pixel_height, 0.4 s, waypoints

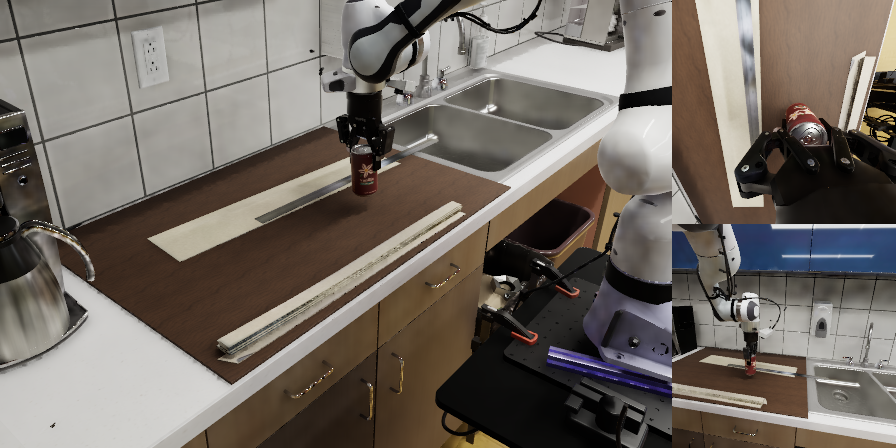R 63 583 1283, 3 100 0, 75 -3 -66, 58. Camera 881, 0 50 87, 100 0 0

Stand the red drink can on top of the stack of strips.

R396181310501503503460
